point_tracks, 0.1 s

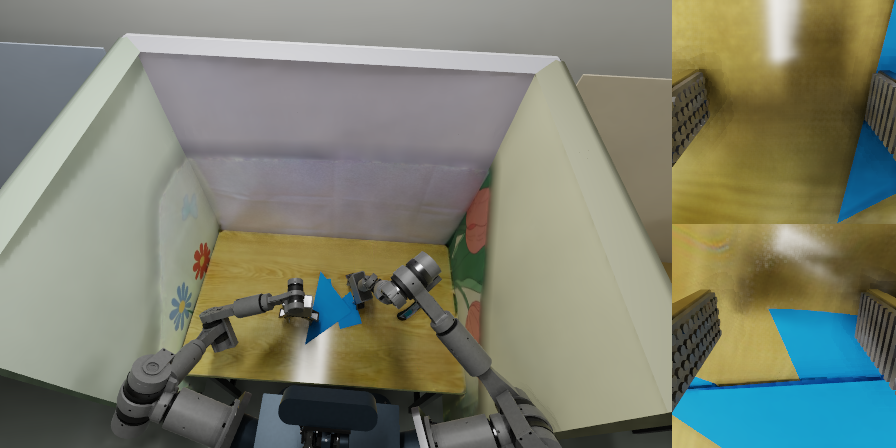R 64 264 1376, -12 30 95, 30 92 -25, 63. L -133 355 1324, -5 56 83, 99 10 -2, 70. Camera 1306, 1 -56 -83
0: (358.4, 289.1, 1.262)
1: (349.4, 282.6, 1.386)
2: (356.2, 303.7, 1.366)
10: (298.3, 308.9, 1.224)
11: (311.9, 322.1, 1.323)
12: (287.4, 319.4, 1.325)

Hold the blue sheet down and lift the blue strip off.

0: (358.3, 289.1, 1.262)
1: (349.4, 282.6, 1.386)
2: (356.1, 303.5, 1.366)
10: (298.0, 308.6, 1.225)
11: (311.1, 321.7, 1.324)
12: (286.7, 319.3, 1.324)
